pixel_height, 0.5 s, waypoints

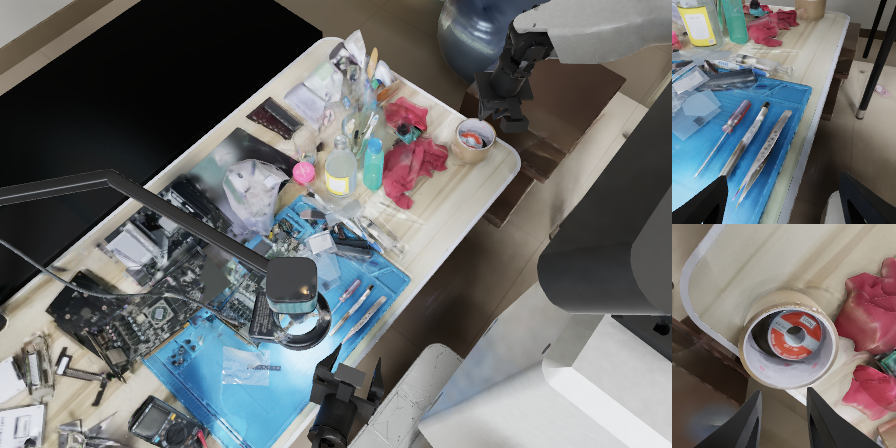R 314 827 643, -6 100 0, -100 -6 -7, 28. L 38 865 158, 34 35 87, 93 0 -36, 68. Camera 941, 0 90 43, 100 0 0

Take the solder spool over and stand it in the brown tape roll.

done
